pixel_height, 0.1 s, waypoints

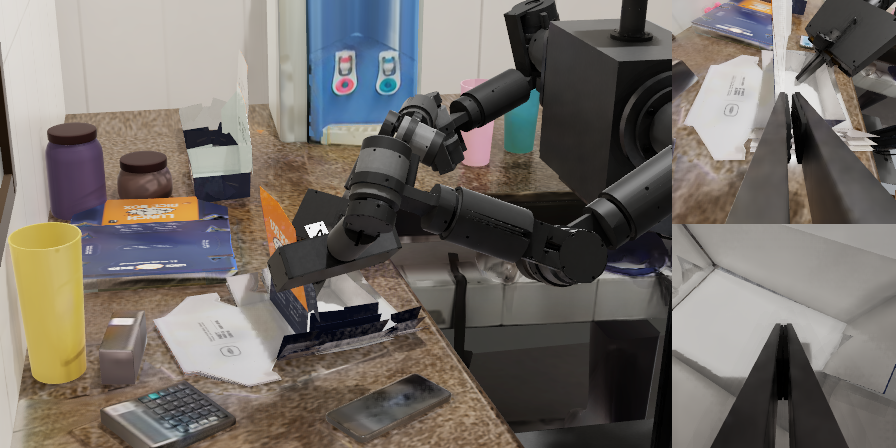R -41 766 1584, -42 75 -52, -77 1 64, 0. L -31 655 1409, -24 60 76, 92 -11 37, 2. Camera 796, 0 38 93, 100 0 0

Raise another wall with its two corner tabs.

R310275060496512506500 L314275141499500501498
